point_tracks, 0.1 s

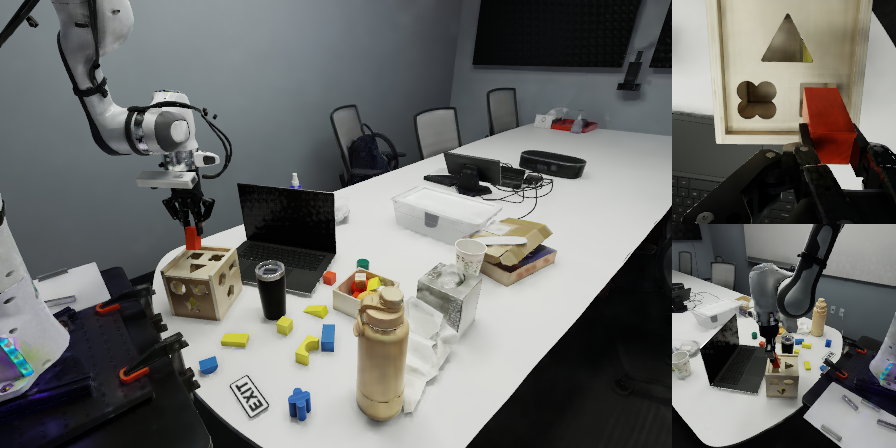R -379 17 958, 2 93 37, -99 -5 16, 29. Camera 629, -2 -90 -44
0: (186.1, 186.8, 0.914)
1: (202.3, 230.8, 0.954)
2: (185.3, 229.9, 0.963)

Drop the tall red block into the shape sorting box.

0: (187.7, 191.7, 0.925)
1: (198.6, 234.6, 0.968)
2: (191.7, 234.2, 0.971)
